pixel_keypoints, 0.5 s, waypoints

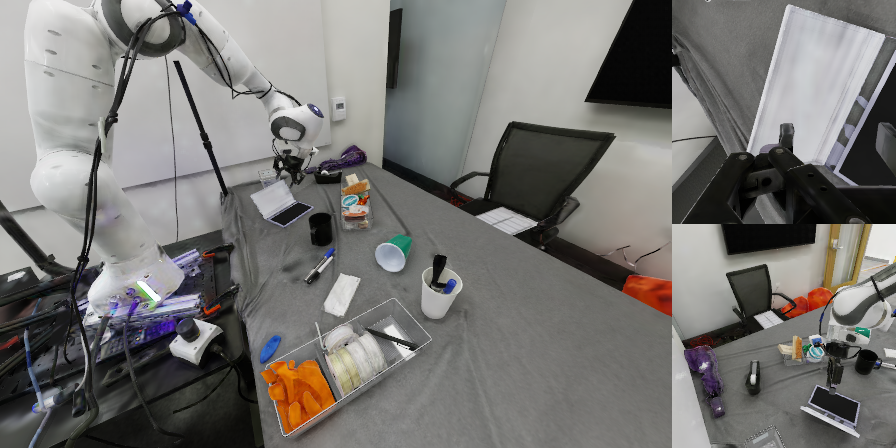R -223 -184 1012, -46 56 69, 83 56 10, 60. Camera 553, -6 -82 -57

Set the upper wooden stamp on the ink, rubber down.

R476399463462434468484431491
